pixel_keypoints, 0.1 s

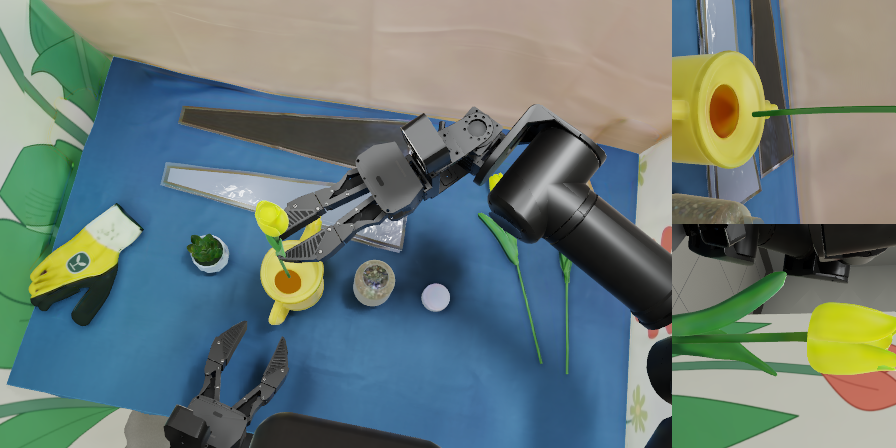R -60 25 707, -85 51 8, -48 -84 24, 20. L -110 167 871, 36 -72 60, 92 37 -11, 56. Camera 1011, 0 -27 -96

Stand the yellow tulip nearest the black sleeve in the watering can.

R534465538456549536448529530 L388778500451685500402653500
